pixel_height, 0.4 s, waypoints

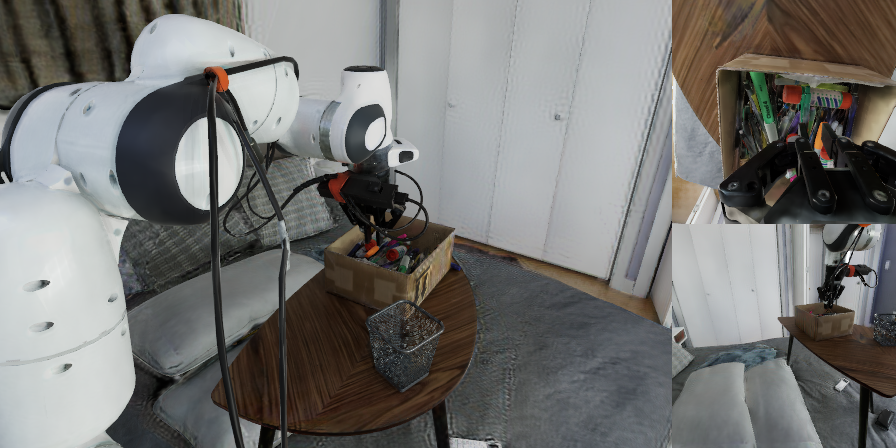R 65 448 806, 7 99 12, -89 1 45, 22. Camera 581, -1 46 89, 100 3 0

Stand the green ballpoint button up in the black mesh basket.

R372243136498497502500
